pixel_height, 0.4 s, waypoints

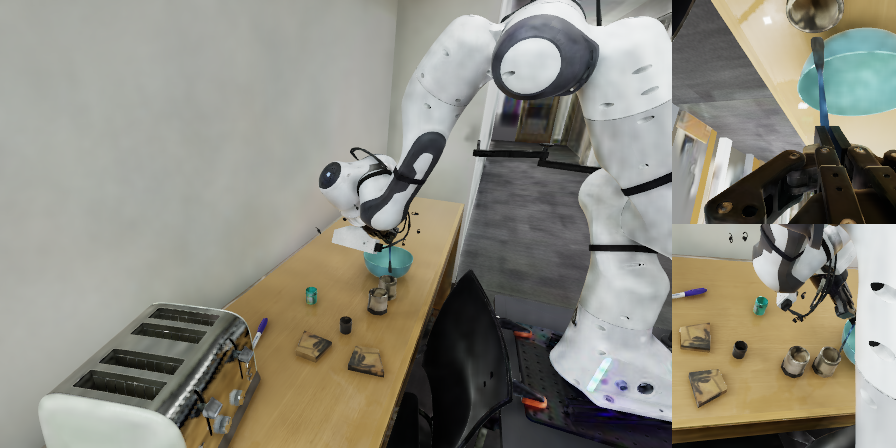R 165 423 956, 51 69 51, -75 8 65, 7. Camera 607, 1 37 93, 100 -2 0

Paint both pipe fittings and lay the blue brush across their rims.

R389237194500501501493
